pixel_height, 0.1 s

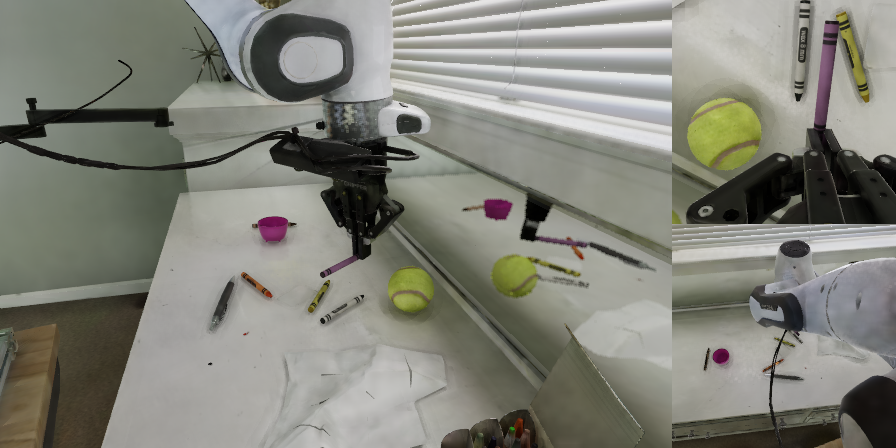R 37 269 577, 6 100 8, -75 -1 66, 7. Camera 344, 0 37 93, 100 0 0

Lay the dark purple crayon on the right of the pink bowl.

R364249075499500500493
